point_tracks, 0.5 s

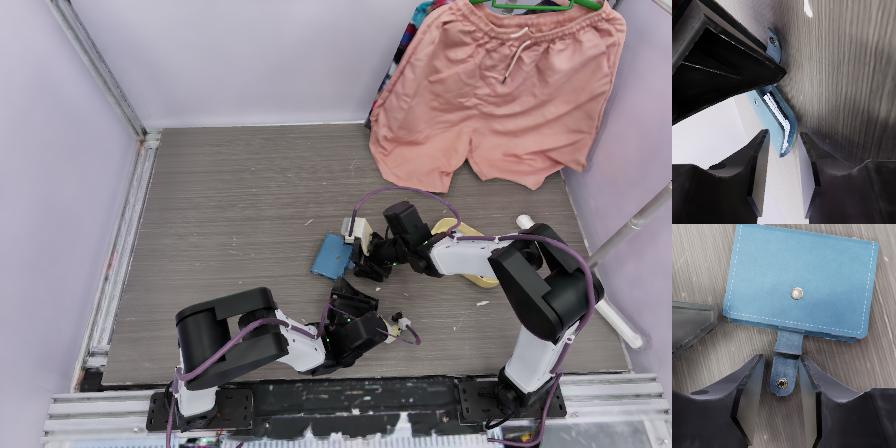R 53 98 961, -74 19 64, 21 -85 49, 31. L 14 140 929, 21 -51 83, -9 84 54, 24. Camera 904, -1 -49 -87
0: (402.9, 259.3, 0.884)
1: (357.0, 276.1, 0.949)
2: (361.0, 256.4, 0.974)
10: (330.6, 324.8, 0.829)
11: (341.3, 293.9, 0.941)
12: (343.3, 279.1, 0.918)

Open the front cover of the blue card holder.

0: (401.5, 261.8, 0.877)
1: (355.8, 273.6, 0.949)
2: (362.2, 255.0, 0.972)
10: (322.1, 322.9, 0.828)
11: (337.1, 293.0, 0.939)
12: (340.2, 278.2, 0.914)
